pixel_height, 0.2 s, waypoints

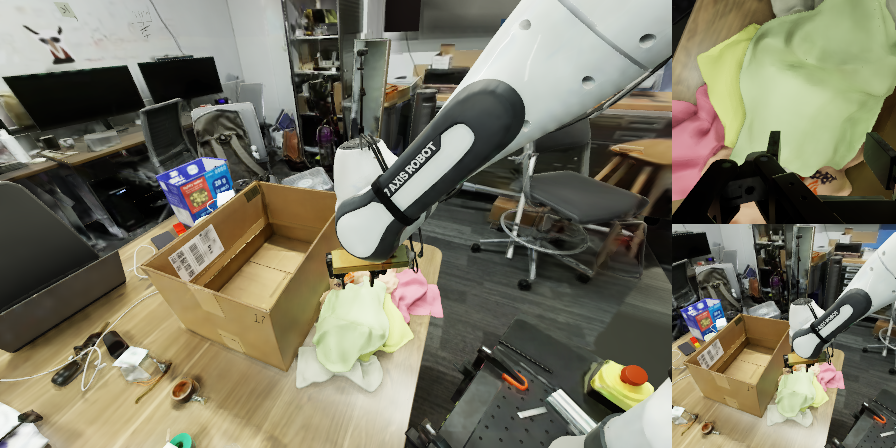R 26 489 411, -1 100 0, -100 -1 -7, 60. Camera 680, -3 60 80, 100 5 0

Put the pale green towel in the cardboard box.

R352283185500505499501
